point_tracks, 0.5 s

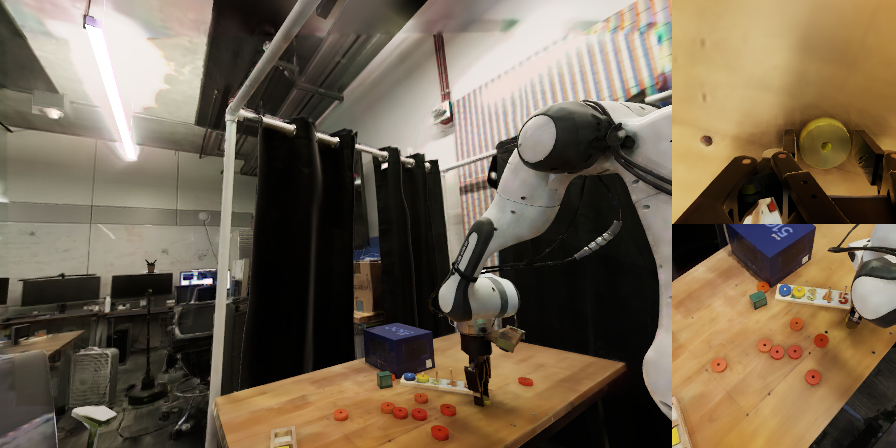R 382 455 712, 5 99 -14, -68 -7 -73, 42. Camera 379, -5 -99 14
0: (476.0, 349.4, 0.728)
1: (484.9, 393.0, 0.734)
2: (478.2, 402.6, 0.689)

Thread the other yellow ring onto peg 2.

0: (475.7, 346.3, 0.729)
1: (482.6, 393.0, 0.719)
2: (480.4, 396.0, 0.705)
